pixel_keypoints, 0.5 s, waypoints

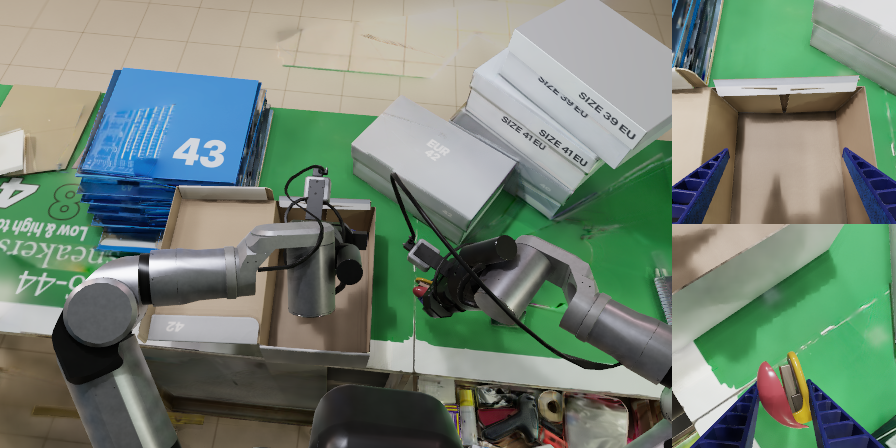R 176 127 1001, -35 15 93, 61 -72 34, 41. L -28 10 982, 3 -22 98, 100 6 -2, 103. Camera 1030, 2 -50 -87

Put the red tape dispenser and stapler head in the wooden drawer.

R631618473592625484598612469 L481532500518510500451505500
